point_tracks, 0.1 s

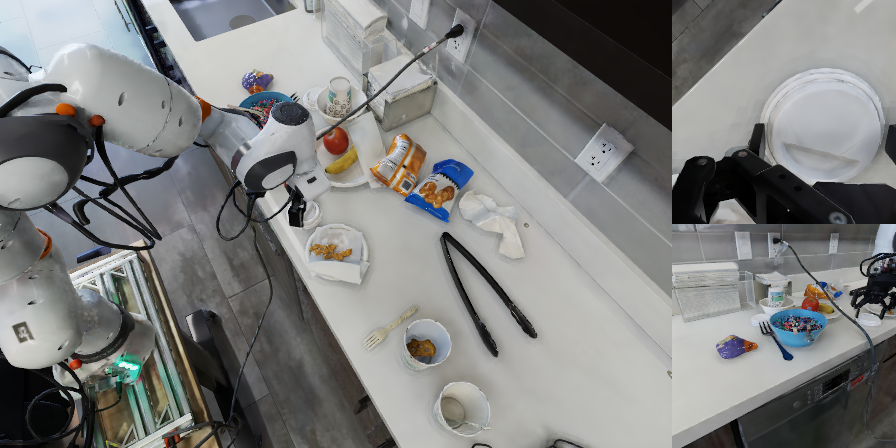R -83 -32 1026, 0 50 87, 20 -85 49, 88. Camera 880, 0 -51 -86
0: (300.2, 183.9, 0.922)
1: (298.7, 229.3, 1.000)
2: (308.6, 194.4, 1.053)

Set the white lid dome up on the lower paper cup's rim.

0: (300.1, 183.5, 0.921)
1: (299.5, 225.6, 1.003)
2: (307.6, 197.1, 1.046)
